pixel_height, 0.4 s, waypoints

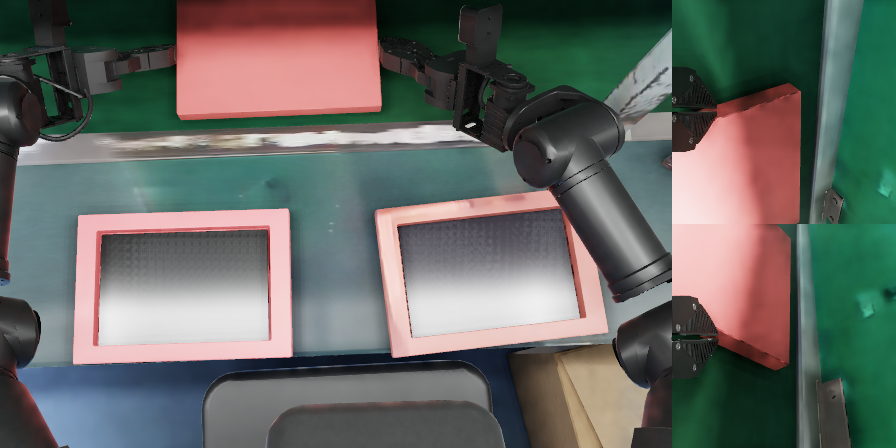R 78 1012 466, -60 55 58, 80 39 46, 3. L -255 1010 455, 56 68 46, 83 -49 -28, 3. Camera 1034, 0 98 19, 100 0 0

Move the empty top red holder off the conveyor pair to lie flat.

R384051015500499501502 L172056017500501499502
